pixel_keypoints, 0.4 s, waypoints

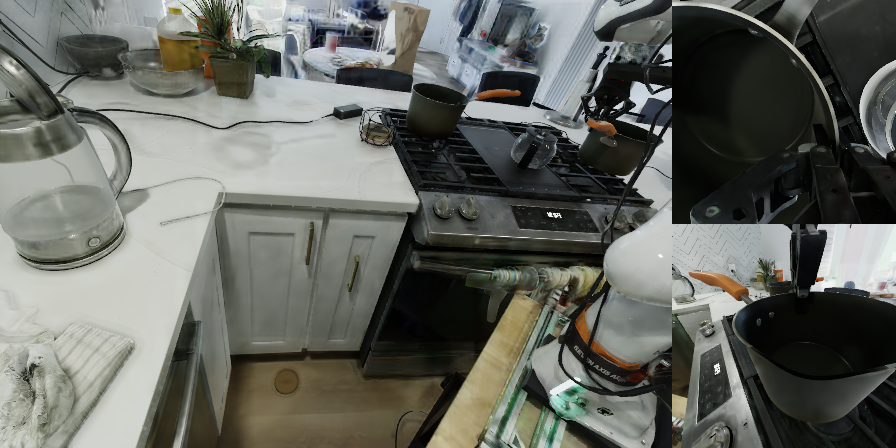R 756 -284 954, -5 81 59, -90 -29 32, 4. Camera 465, 14 -76 -63

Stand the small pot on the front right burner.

R772308553755369548750367547
